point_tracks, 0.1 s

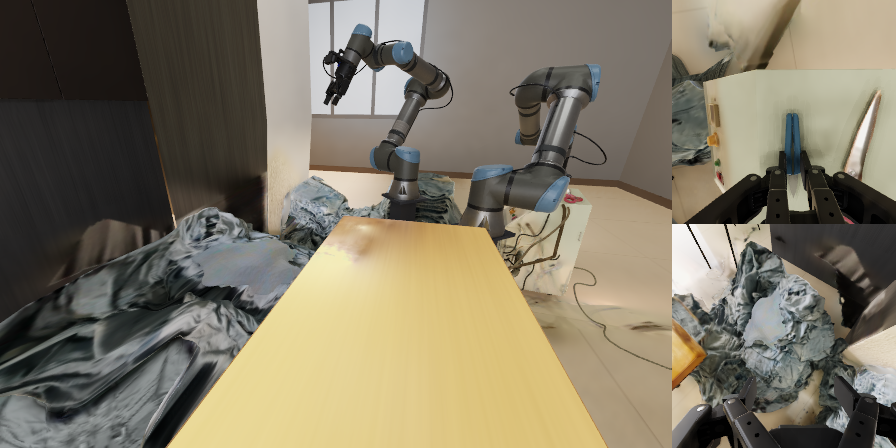R -28 -494 1208, -46 88 15, -41 -36 84, 88. L 1099 -171 1486, 8 91 41, 91 10 -40, 18. Camera 975, 0 -93 -38
0: (342.7, 77.4, 1.190)
1: (334.5, 105.0, 1.162)
2: (324.4, 104.7, 1.253)
10: (556.9, 167.3, 1.437)
11: (555.9, 190.8, 1.478)
12: (546.9, 190.3, 1.494)

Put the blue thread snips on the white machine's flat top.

10: (556.9, 167.3, 1.437)
11: (559.5, 190.9, 1.472)
12: (543.4, 190.2, 1.500)
